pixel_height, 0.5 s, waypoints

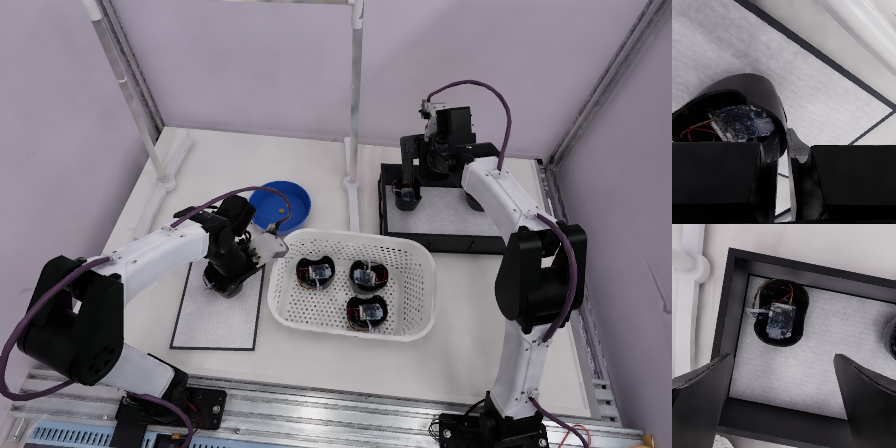R 223 709 634, -12 70 71, 99 0 17, 78. L -199 811 382, 14 98 11, 54 2 -84, 4. Camera 874, 2 83 56, 100 -3 0

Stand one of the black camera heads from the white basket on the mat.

R424172165500500500499 L233292055499501498496
